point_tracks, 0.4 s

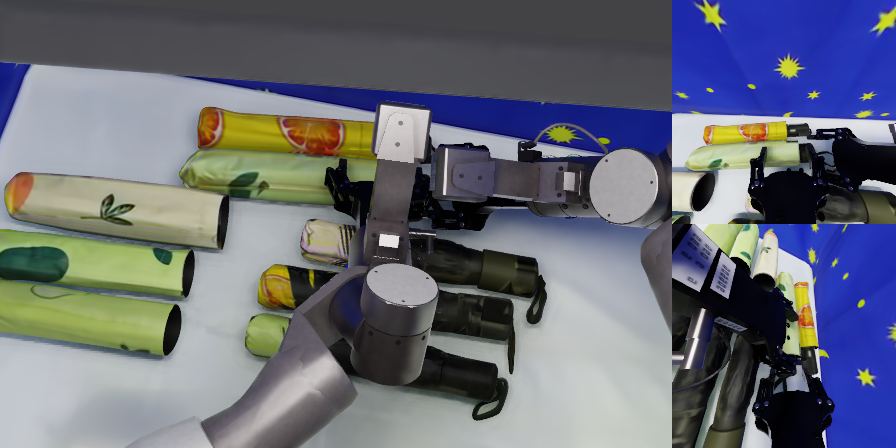R 103 -40 1029, -66 -2 75, 9 -99 5, 49. L 46 -52 997, 4 -52 86, 99 12 3, 70. Camera 969, 0 -39 -92
0: (520.7, 186.7, 0.939)
1: (428.7, 219.1, 1.028)
2: (434.2, 155.8, 1.031)
10: (379.9, 234.2, 0.894)
11: (422.1, 179.1, 0.998)
12: (336.9, 168.9, 0.996)

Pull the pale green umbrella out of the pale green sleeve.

0: (510.3, 188.7, 0.945)
1: (419.5, 221.2, 1.033)
2: (425.1, 157.8, 1.037)
10: (378.6, 237.1, 0.902)
11: (419.6, 182.1, 1.006)
12: (335.2, 171.4, 1.003)
